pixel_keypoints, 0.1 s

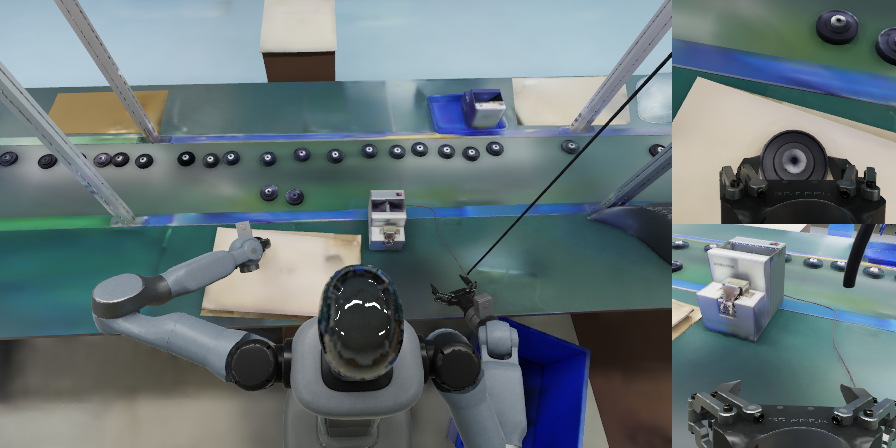R 367 188 1252, -23 -41 88, 96 -27 13, 103. L -300 79 1385, -12 -1 99, 97 -21 11, 74. Camera 1298, -1 -48 -88

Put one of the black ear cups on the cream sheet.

L418537504433529503411536504
